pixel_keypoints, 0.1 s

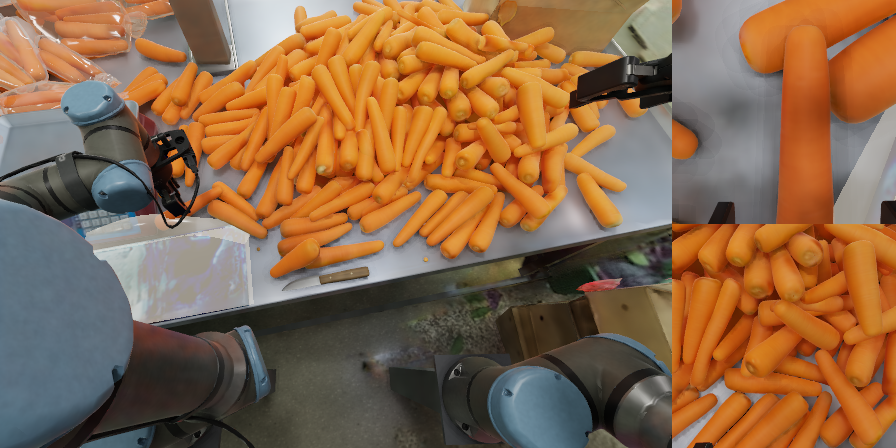R 355 -161 419, 1 -9 100, 100 1 -1, 87. L -368 -58 754, 0 39 92, 49 80 -34, 72. Camera 747, 1 -40 -92

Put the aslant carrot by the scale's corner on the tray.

L323430523354487525344452515
